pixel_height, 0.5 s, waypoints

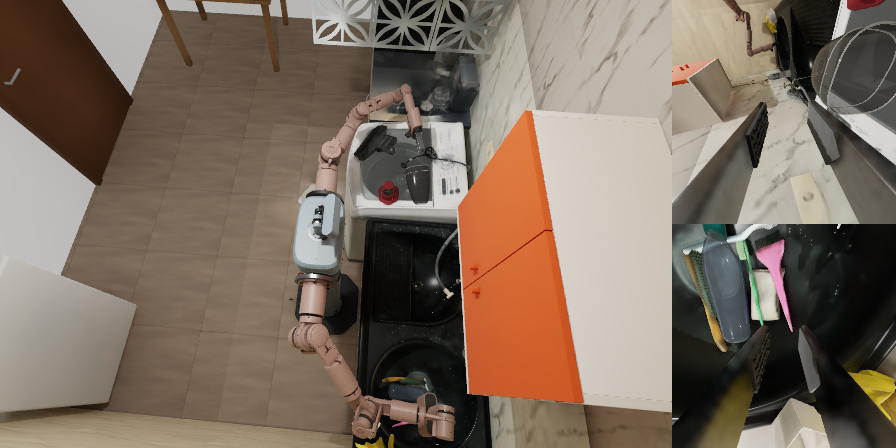R 346 1792 -144, -15 97 -16, -6 -17 -98, 28. L 423 1534 1070, 20 22 -96, 11 96 24, 39. Camera 1826, 0 92 39, 100 0 0

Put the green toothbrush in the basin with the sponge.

done
